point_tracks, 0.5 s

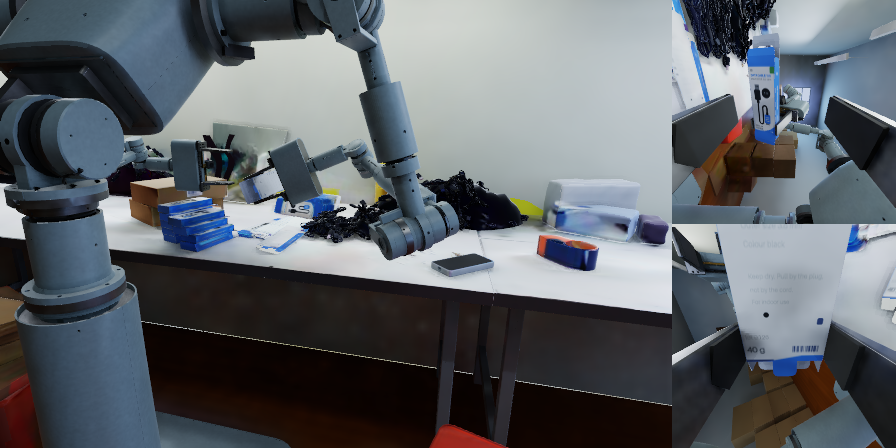R -222 -95 1101, -89 31 33, 37 92 14, 62. L -326 -170 1211, 97 8 -24, 1 -96 -27, 88. Camera 382, 0 -96 -26
0: (292.5, 174.0, 1.061)
1: (249.1, 175.5, 1.095)
2: (261.1, 203.2, 1.107)
10: (192.6, 165.8, 1.240)
11: (226.4, 149.3, 1.196)
12: (228.8, 185.1, 1.225)

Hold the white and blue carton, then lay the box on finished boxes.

0: (295.2, 174.7, 1.067)
1: (252.0, 167.5, 1.095)
2: (258.2, 194.9, 1.111)
10: (198.4, 166.3, 1.229)
11: (232.7, 149.7, 1.184)
12: (235.0, 185.9, 1.214)
